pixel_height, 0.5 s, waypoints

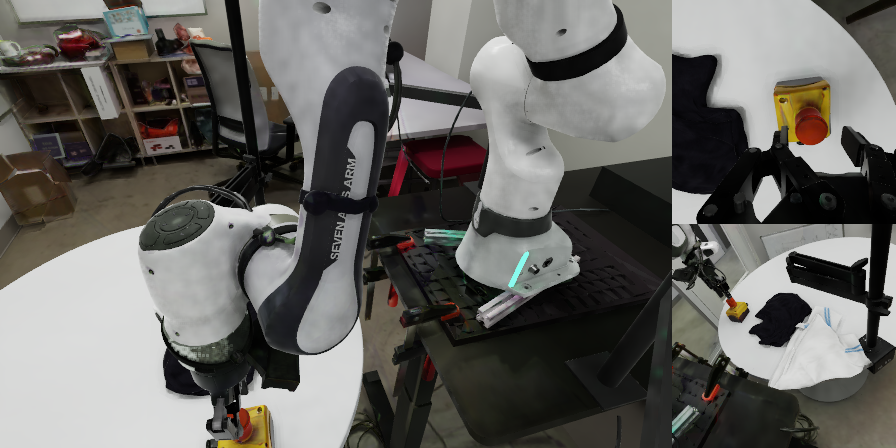R -143 534 267, 0 100 0, 6 0 -100, 53. Camera 659, 0 59 80, 100 0 0

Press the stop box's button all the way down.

R239409129500501500499
